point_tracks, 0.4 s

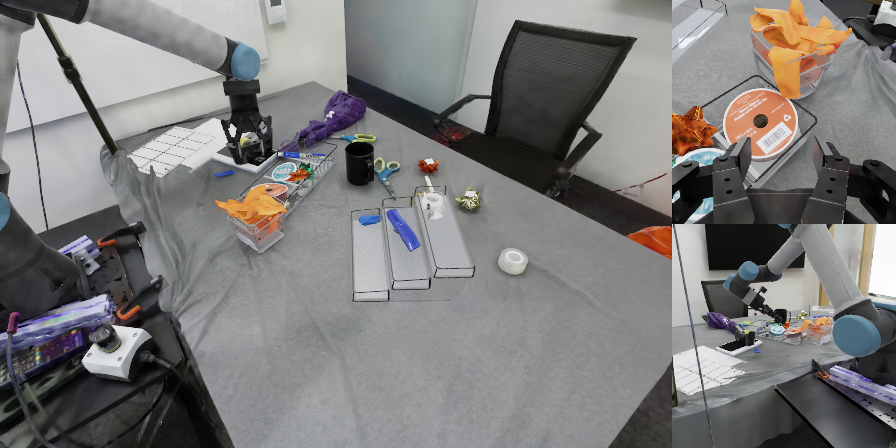R -227 -199 946, 19 97 -14, -96 15 -22, 49. Camera 611, -6 -74 -67
0: (244.7, 108.4, 0.963)
1: (264.2, 148.4, 0.954)
2: (238.2, 151.1, 0.938)

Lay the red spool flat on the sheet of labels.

0: (246.1, 117.3, 0.955)
1: (265.9, 157.7, 0.945)
2: (239.6, 160.6, 0.930)
